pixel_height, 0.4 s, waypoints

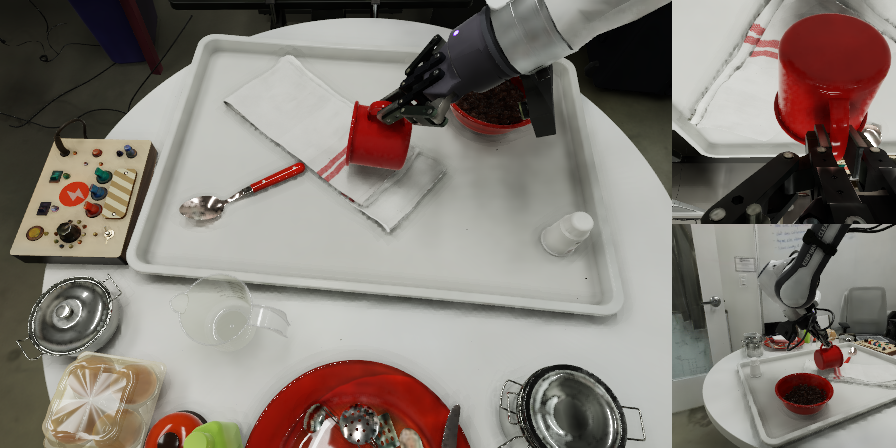R 68 427 384, -65 75 11, -16 0 -99, 13. Camera 557, 0 89 45, 100 0 0

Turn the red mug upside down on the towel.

R366088156488500432487
